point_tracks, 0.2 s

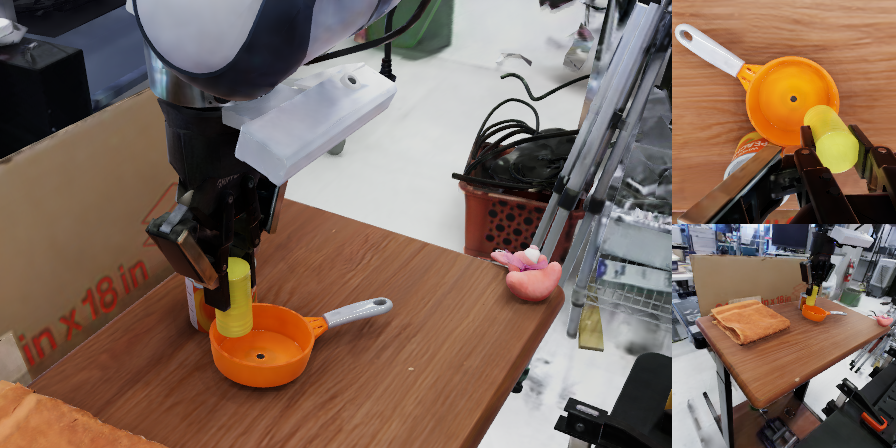R -83 47 665, 0 84 54, -52 46 -72, 30. Camera 491, 0 -85 -53
0: (220.3, 148.2, 0.600)
1: (249.7, 268.0, 0.683)
2: (211.1, 299.9, 0.647)

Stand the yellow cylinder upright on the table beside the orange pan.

0: (223.3, 145.8, 0.592)
1: (243.0, 277.2, 0.664)
2: (227.2, 290.1, 0.649)
